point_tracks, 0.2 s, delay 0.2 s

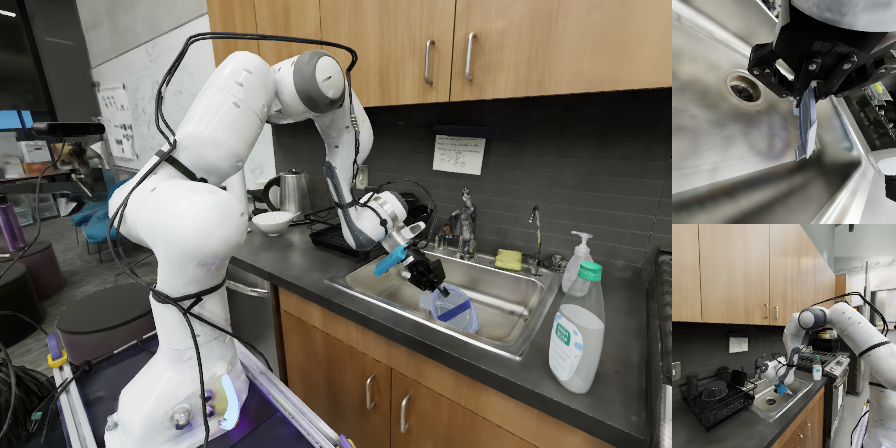R 296 196 907, 61 77 -18, 37 -47 -80, 21. Camera 597, -4 -95 -31
0: (414.1, 259.9, 0.928)
1: (437.5, 296.2, 0.924)
2: (446.8, 291.8, 0.890)

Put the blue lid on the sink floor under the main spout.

0: (420.4, 264.9, 0.933)
1: (447.3, 298.8, 0.922)
2: (452.0, 296.6, 0.906)
